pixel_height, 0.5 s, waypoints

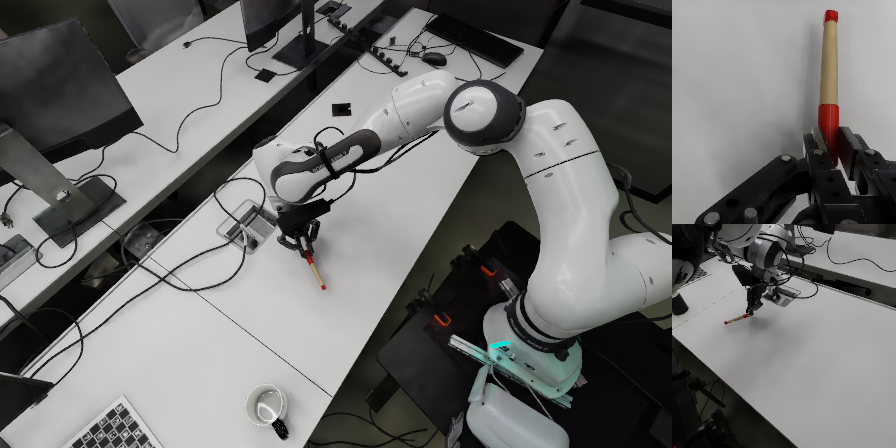R -84 881 440, 25 86 -45, -87 -1 -50, 15. Camera 929, 0 85 52, 100 0 0

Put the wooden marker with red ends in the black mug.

R310252064498499498485
